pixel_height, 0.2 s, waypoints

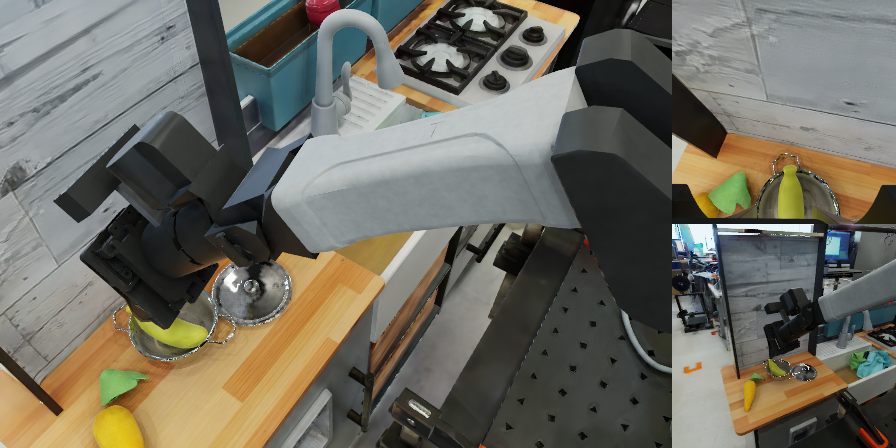R -184 508 311, -70 68 20, 35 8 93, 48. Camera 603, 0 78 62, 100 0 0

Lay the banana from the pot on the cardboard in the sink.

R172302085498500493499
